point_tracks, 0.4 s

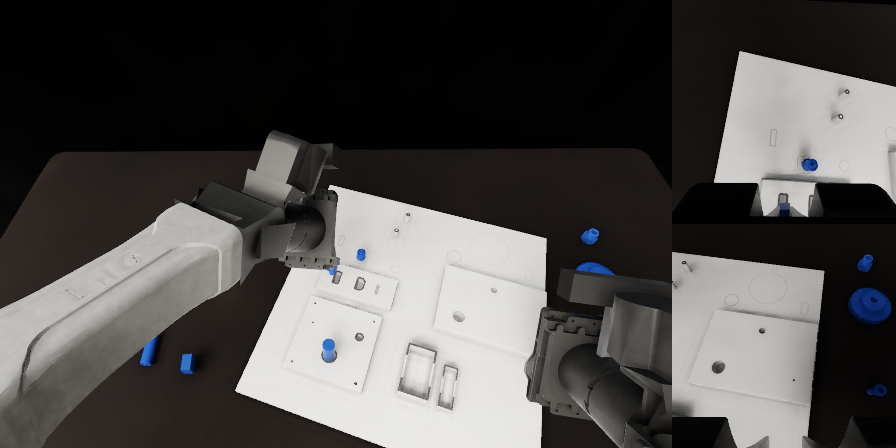R 248 178 476, 10 -9 99, 99 12 -9, 28. L -10 53 578, 35 4 94, 94 3 -35, 7. Camera 559, -1 -59 -80
0: (598.3, 434.1, 0.357)
1: (522.0, 369.8, 0.478)
2: (563.6, 376.1, 0.474)
10: (291.8, 265.1, 0.465)
11: (337.8, 261.3, 0.573)
12: (320.5, 260.2, 0.582)

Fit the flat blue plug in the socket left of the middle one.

0: (645.7, 430.0, 0.360)
1: (568.7, 361.9, 0.481)
2: (611.6, 373.2, 0.473)
10: (296.0, 272.7, 0.476)
11: (338.9, 267.2, 0.584)
12: (326.3, 266.3, 0.591)
